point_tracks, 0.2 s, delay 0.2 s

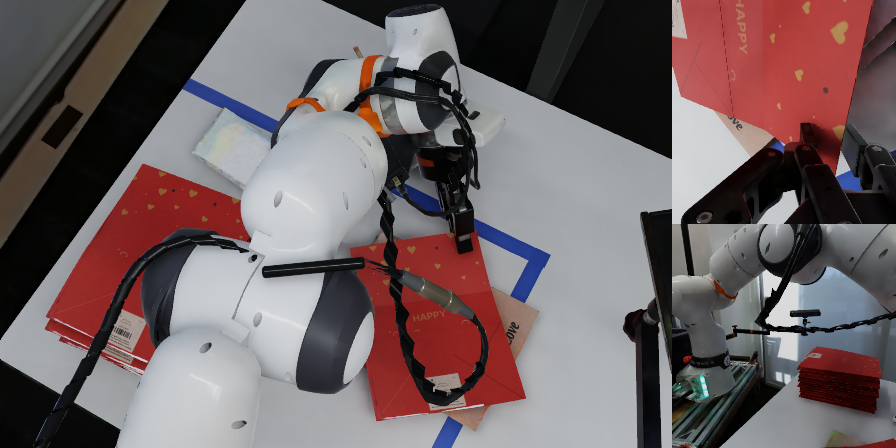R 179 23 1306, 23 85 48, -14 -46 88, 27. Camera 1251, 0 -40 -91
0: (446.5, 166.3, 1.249)
1: (465.5, 247.7, 1.286)
2: (457.2, 232.3, 1.327)

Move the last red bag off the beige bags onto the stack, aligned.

0: (460.5, 145.8, 1.131)
1: (479.1, 231.7, 1.178)
2: (474.8, 224.8, 1.195)
